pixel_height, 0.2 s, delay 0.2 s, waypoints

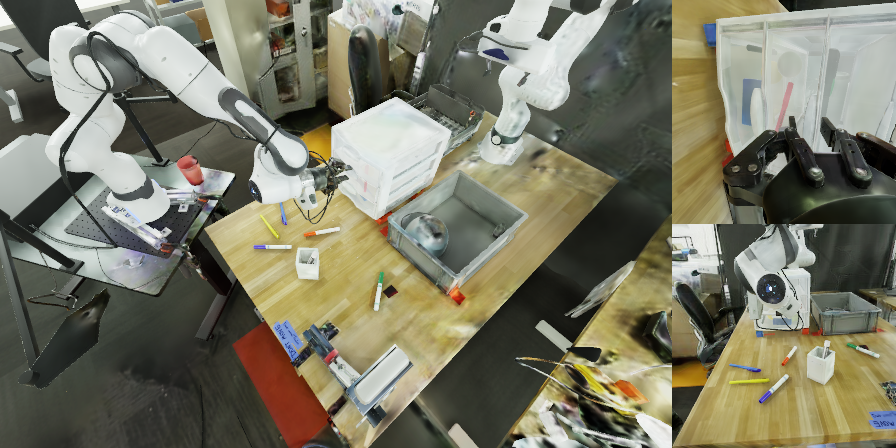R 33 716 741, 75 33 57, 26 -94 20, 34. Camera 924, 0 81 59, 100 0 0

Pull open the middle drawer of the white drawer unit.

R346173207499499501501
